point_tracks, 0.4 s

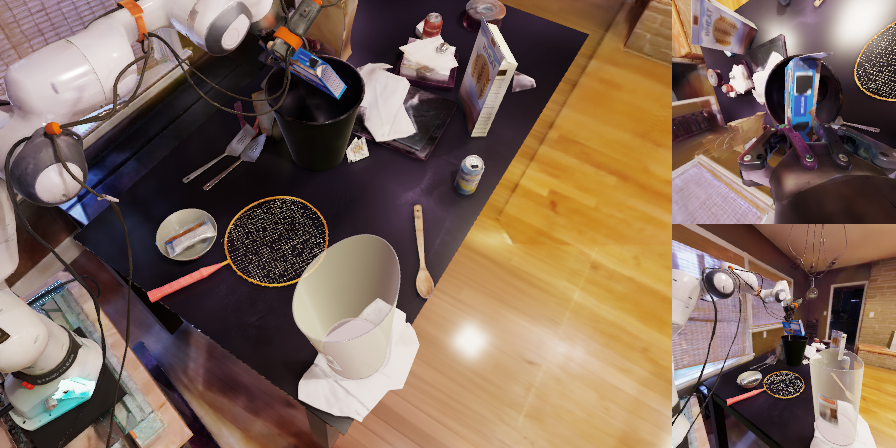R -102 -410 1135, 29 13 95, -55 83 5, 41. Camera 1174, 0 -53 -85
0: (273.1, 27.7, 1.021)
1: (300.7, 43.3, 1.133)
2: (286.9, 64.6, 1.137)

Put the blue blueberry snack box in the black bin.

0: (270.8, 23.7, 1.018)
1: (299.8, 39.4, 1.129)
2: (286.4, 61.0, 1.133)
